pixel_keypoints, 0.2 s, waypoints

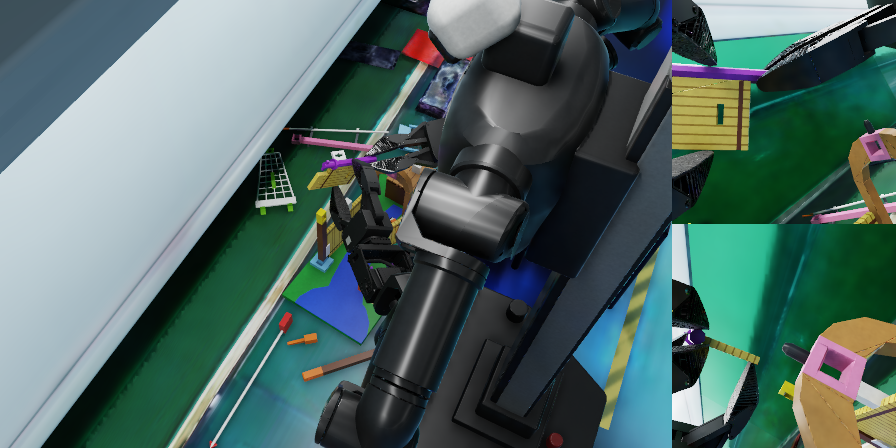R 67 -123 1266, -95 26 -18, 28 96 -9, 12. L 17 -96 1251, -28 -80 53, -45 60 66, 73. Camera 1265, 0 -56 -83

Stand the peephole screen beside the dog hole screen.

R592382500534397500536412500 L527500500496452504522396496
